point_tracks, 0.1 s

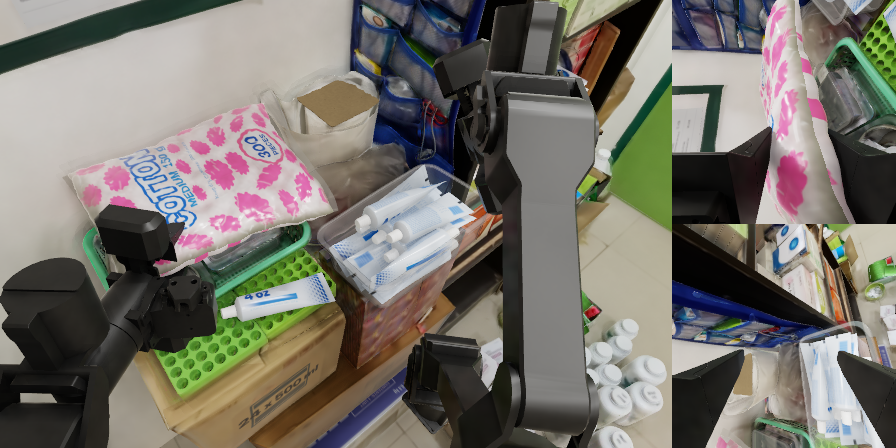R 177 -120 566, 13 -22 97, 39 91 16, 86. L -186 22 525, 18 -59 79, -5 79 61, 38. Camera 657, 0 -61 -79
0: (495.6, 131.5, 0.450)
1: (460.7, 90.2, 0.558)
2: (488.8, 168.4, 0.575)
10: (121.9, 319.9, 0.431)
11: (182.8, 260.9, 0.543)
12: (174.7, 223.1, 0.507)

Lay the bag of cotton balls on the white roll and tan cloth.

0: (505.7, 122.6, 0.443)
1: (474.2, 83.2, 0.551)
2: (495.1, 165.4, 0.567)
10: (116.9, 314.7, 0.418)
11: (177.0, 241.7, 0.517)
12: (173.9, 228.4, 0.505)
